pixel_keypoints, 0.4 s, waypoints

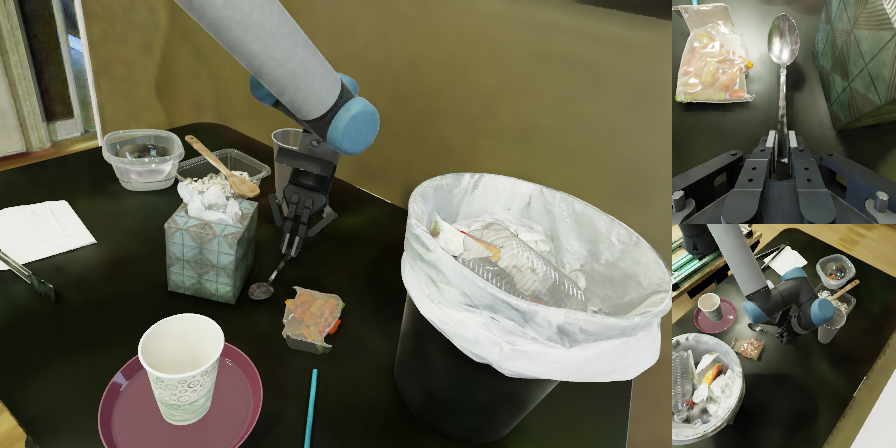R -78 36 760, -29 96 7, -94 -29 18, 9. Camera 507, 15 -82 -54

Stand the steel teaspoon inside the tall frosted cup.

R476326414473428490462425485
